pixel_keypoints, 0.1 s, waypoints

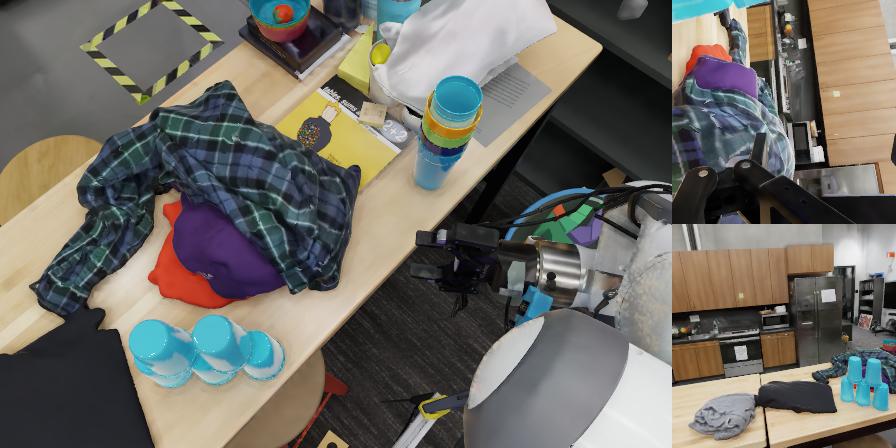R 107 44 730, -98 -12 13, -4 -54 -84, 88. Camera 909, 0 -39 -92

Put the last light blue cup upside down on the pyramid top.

R685536538597524536612491516
